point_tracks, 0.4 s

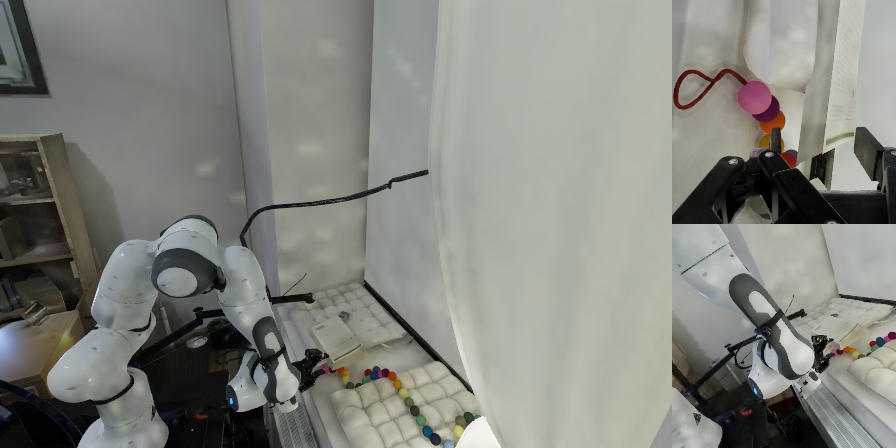R -43 483 1076, 68 6 73, 22 -97 -12, 56. Camera 896, 0 -94 -34
0: (296.9, 373.9, 0.988)
1: (321.3, 373.7, 1.081)
2: (326.0, 353.6, 1.072)

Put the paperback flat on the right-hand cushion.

0: (297.3, 373.5, 0.988)
1: (321.6, 373.4, 1.080)
2: (326.3, 353.4, 1.071)
